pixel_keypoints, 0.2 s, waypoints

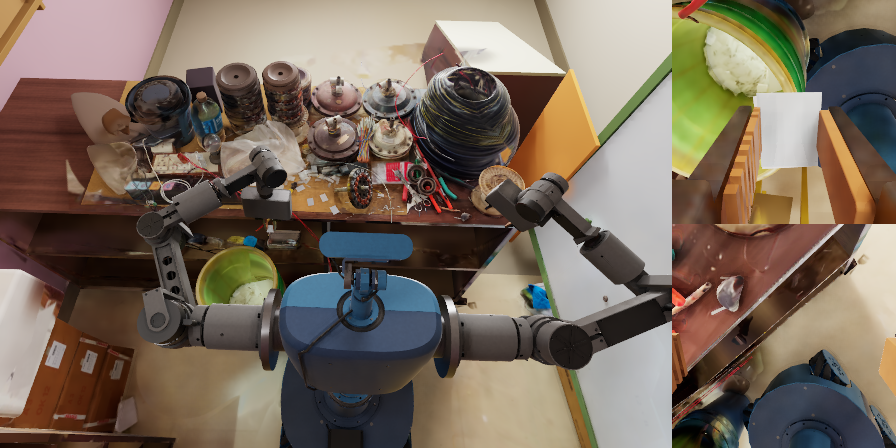R 471 -24 1135, -1 21 98, 71 69 -15, 68. L -204 7 1218, -5 61 79, 100 8 0, 19. Camera 1131, 0 -47 -88

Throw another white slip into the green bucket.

R680472500650472500673503500 L420486492426525489420526487
